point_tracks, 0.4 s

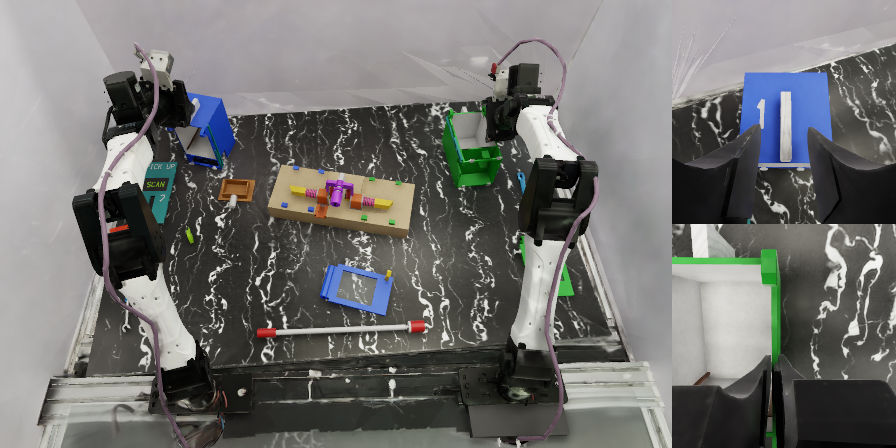R 382 -220 1142, -4 -13 99, 99 -10 3, 4. L -350 -274 1054, 23 -61 76, 97 19 -14, 36. Camera 967, -3 -51 -86
0: (510.3, 132.0, 1.023)
1: (485.6, 135.8, 1.142)
2: (495.1, 134.8, 1.142)
10: (154.9, 128.0, 0.963)
11: (194.1, 106.2, 1.050)
12: (171.4, 102.4, 1.058)

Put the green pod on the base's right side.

0: (510.4, 132.0, 1.023)
1: (486.3, 135.7, 1.142)
2: (494.3, 134.9, 1.142)
10: (156.2, 128.4, 0.968)
11: (196.0, 106.9, 1.054)
12: (173.8, 102.8, 1.063)
